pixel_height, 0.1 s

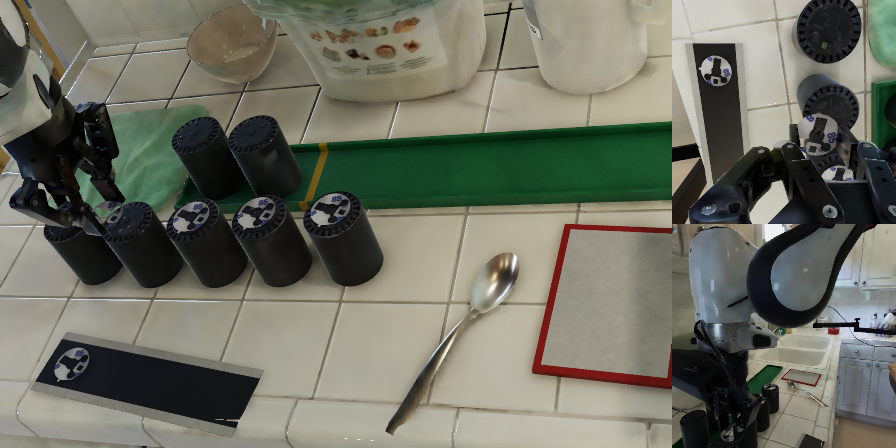R -441 581 657, -1 100 2, 40 -2 92, 38. Camera 708, -23 70 68, 95 31 0

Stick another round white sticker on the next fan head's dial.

R108195124498497500462
